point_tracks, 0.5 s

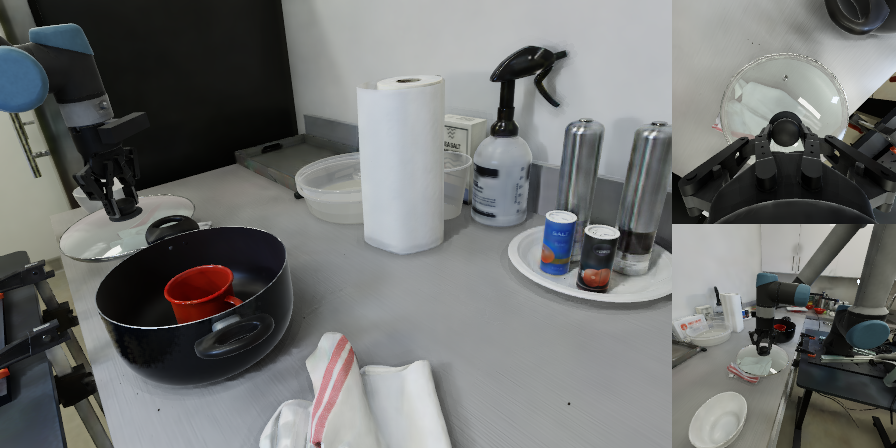R -401 -40 808, 10 87 48, -26 49 -83, 42. Camera 387, -10 -90 -43
0: (98.7, 140.8, 0.750)
1: (132.7, 195.2, 0.834)
2: (110.5, 210.2, 0.783)

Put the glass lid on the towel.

0: (109.0, 161.0, 0.752)
1: (135.5, 218.1, 0.819)
2: (127.8, 223.9, 0.801)
